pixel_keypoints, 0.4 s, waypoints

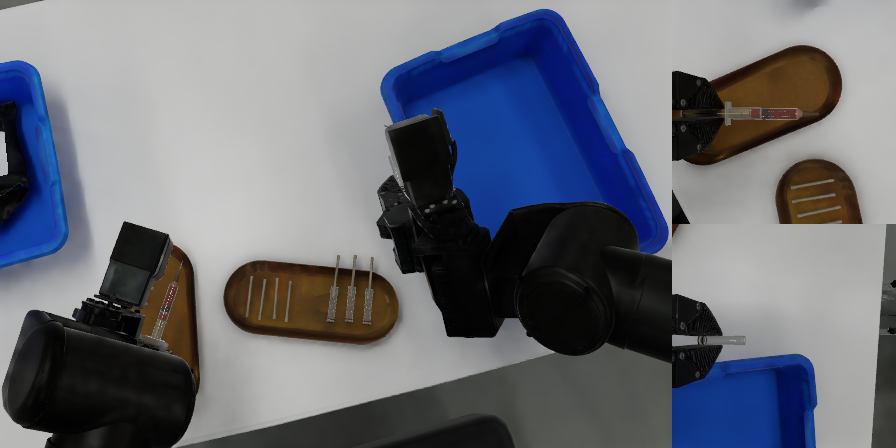R 72 -40 925, -14 -34 93, 95 -30 3, 8. L -211 147 949, -1 13 99, 95 31 -3, 7. Camera 1021, 0 -19 -98

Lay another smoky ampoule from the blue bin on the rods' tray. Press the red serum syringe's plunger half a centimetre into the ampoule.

R545549508513469498522447489 L291588434321603443311579443
